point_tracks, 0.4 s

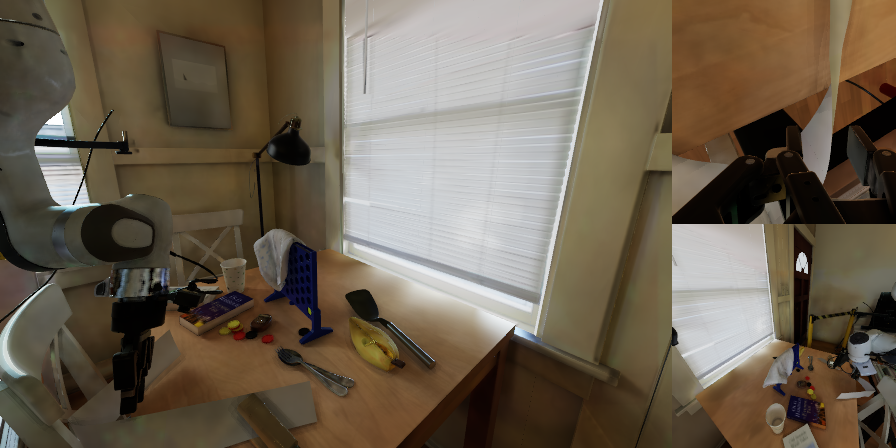R -340 295 455, 5 98 -17, 37 -17 -91, 36. Camera 474, 0 -97 -23
0: (138.4, 325.1, 0.475)
1: (138.0, 393.4, 0.481)
2: (127.4, 407.5, 0.429)

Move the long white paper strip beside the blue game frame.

0: (141.2, 339.1, 0.474)
1: (139.7, 408.8, 0.475)
2: (129.2, 422.9, 0.429)
